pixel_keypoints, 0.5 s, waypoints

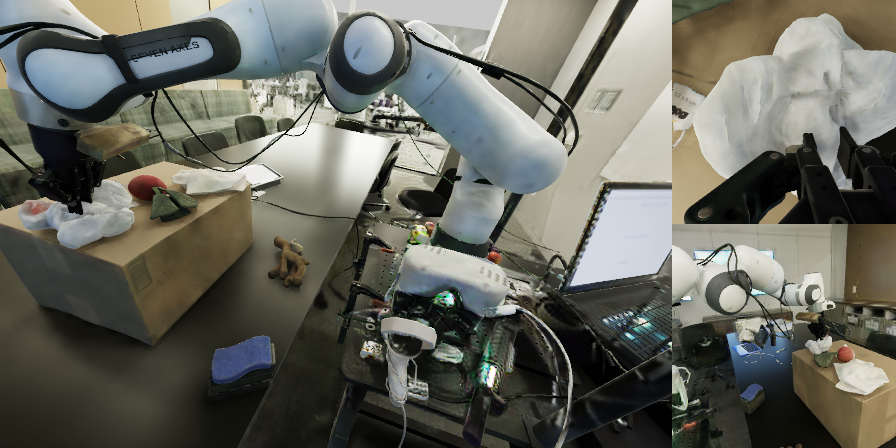R -523 -36 490, -31 81 49, 6 54 -84, 21. Camera 627, 15 -84 -52

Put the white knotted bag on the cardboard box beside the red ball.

R219299383261393462208419326
